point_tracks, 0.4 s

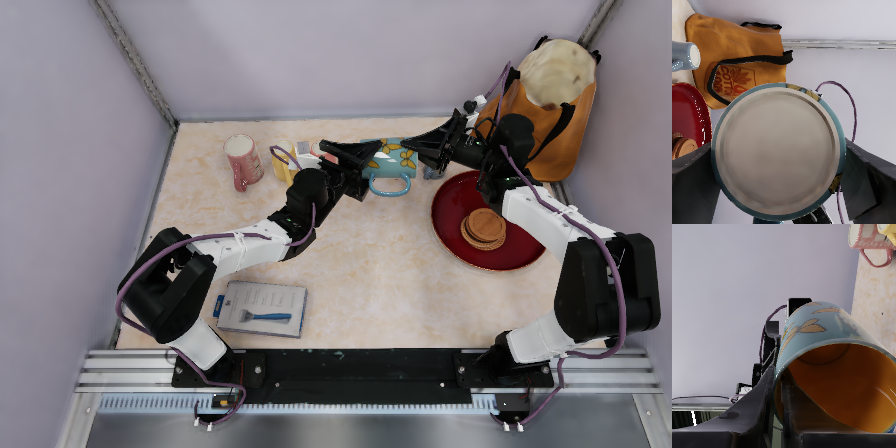R 142 -161 717, -87 -42 27, 3 49 87, 6. L 76 -138 758, 53 -75 40, -4 -49 -87, 84. Camera 855, -4 -49 -87
0: (466.5, 165.3, 0.685)
1: (408.7, 138.1, 0.706)
2: (406.9, 147.1, 0.729)
10: (342.6, 199.4, 0.710)
11: (374.0, 140.7, 0.713)
12: (371.5, 173.1, 0.803)

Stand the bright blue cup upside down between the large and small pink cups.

0: (466.5, 165.3, 0.685)
1: (409.3, 135.2, 0.699)
2: (406.3, 149.7, 0.736)
10: (342.3, 199.6, 0.711)
11: (373.8, 148.4, 0.732)
12: (371.9, 168.2, 0.787)
